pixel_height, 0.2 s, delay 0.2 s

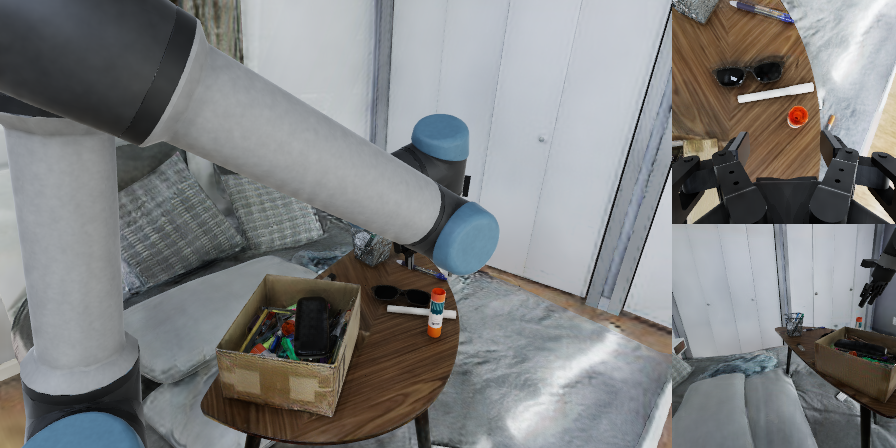R 170 415 680, 10 93 36, 95 2 -32, 63. Camera 597, 0 44 90, 100 1 0

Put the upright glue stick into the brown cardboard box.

R439272158505488497499
